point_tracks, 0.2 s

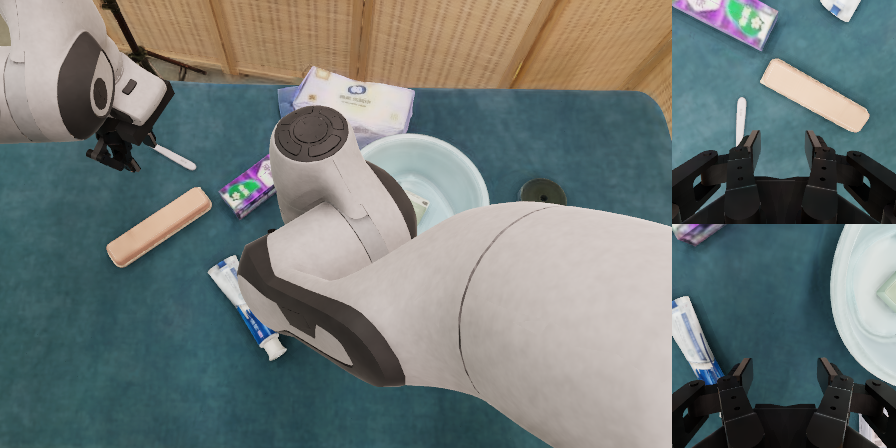R -25 40 753, -1 38 92, 98 -19 8, 58. L -310 -115 774, -3 39 92, -38 85 -37, 41. Camera 848, 2 -38 -93
0: (317.2, 220.0, 0.642)
1: (294.4, 255.2, 0.750)
2: (344.2, 245.6, 0.757)
10: (109.5, 104.4, 0.663)
11: (128.9, 166.5, 0.763)
12: (149.4, 136.0, 0.785)

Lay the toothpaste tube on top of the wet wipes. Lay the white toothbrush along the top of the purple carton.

0: (288.6, 238.3, 0.639)
1: (270.4, 275.2, 0.744)
2: (318.0, 257.0, 0.756)
10: (111.9, 93.0, 0.703)
11: (130.6, 152.5, 0.804)
12: (151.7, 124.4, 0.825)
